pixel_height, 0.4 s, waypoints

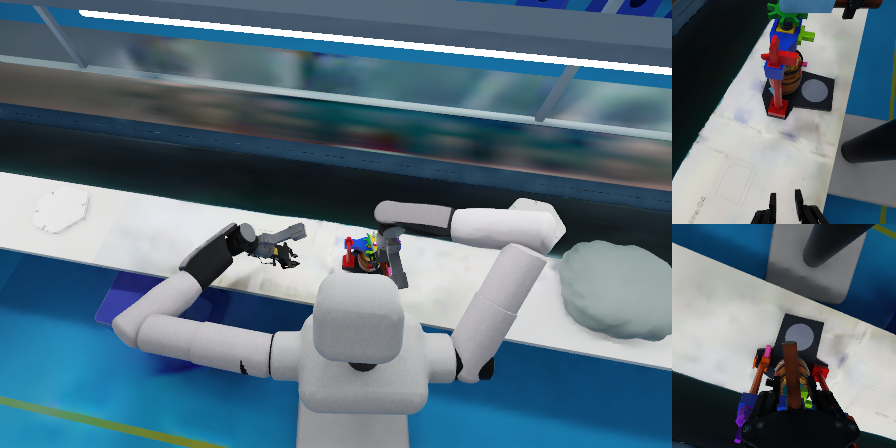R 123 1069 426, 0 100 -5, -98 0 -17, 33. L -166 1133 472, 49 87 11, 21 1 -98, 23. Camera 1297, -2 88 47, 100 2 0

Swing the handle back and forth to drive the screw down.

R376267224505519500501 L295260164500500499501
